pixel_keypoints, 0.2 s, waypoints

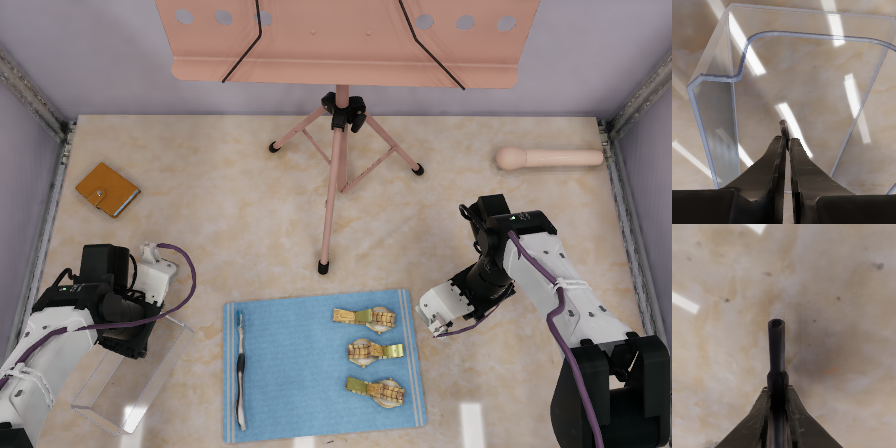R 253 129 909, -13 53 84, -54 -74 39, 11. L -330 207 876, 6 29 95, 94 31 -15, 3. Camera 929, -1 -38 -92

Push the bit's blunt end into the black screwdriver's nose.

R661573435617626437612610433 L277676404311682420301673418
